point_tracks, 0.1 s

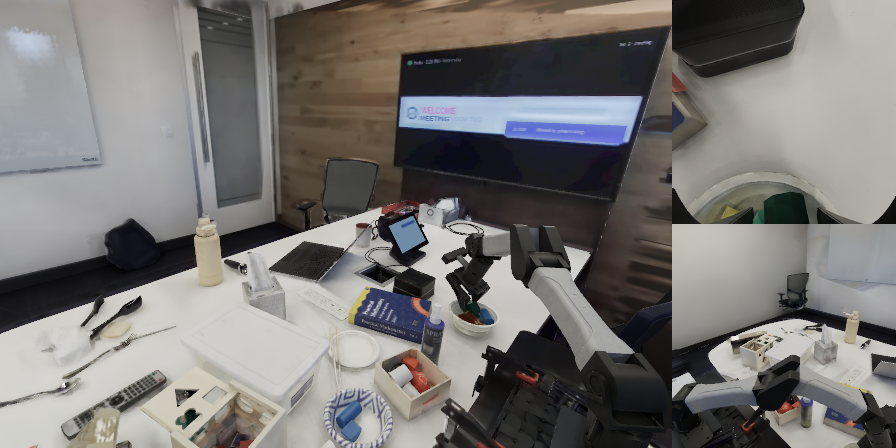R 444 267 1090, -11 70 71, 88 -26 39, 54. Camera 669, 3 -94 -34
0: (484.4, 283.4, 1.005)
1: (460.7, 307.9, 1.075)
2: (476.9, 300.0, 1.104)

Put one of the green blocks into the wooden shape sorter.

0: (484.7, 285.5, 1.005)
1: (466.6, 308.2, 1.082)
2: (473.4, 304.6, 1.095)
